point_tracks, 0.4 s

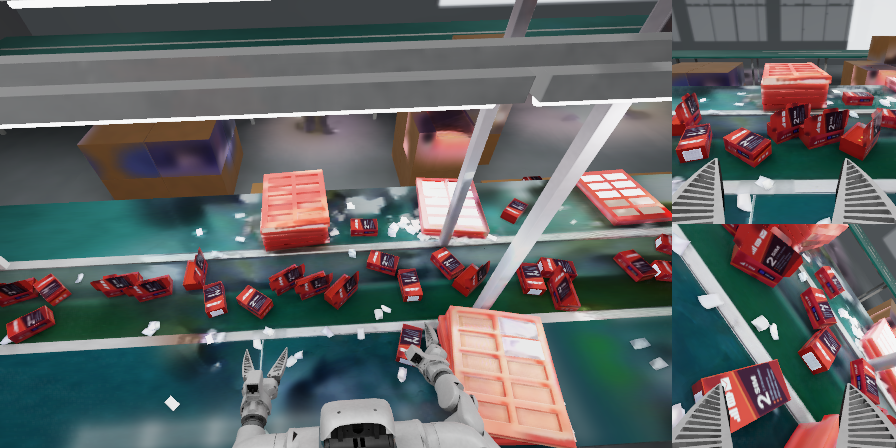R 296 420 1195, -7 -14 99, 53 -85 -9, 119. L -232 430 1099, -4 -44 90, 100 -4 2, 119. Camera 1324, -2 -68 -73
0: (428.6, 357.0, 1.077)
1: (406.7, 354.7, 1.201)
2: (427.7, 323.5, 1.189)
10: (261.0, 383.5, 0.991)
11: (287.7, 351.2, 1.101)
12: (246.1, 353.3, 1.098)

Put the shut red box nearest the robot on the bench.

0: (428.2, 352.5, 1.090)
1: (411.5, 356.4, 1.211)
2: (421.1, 320.2, 1.208)
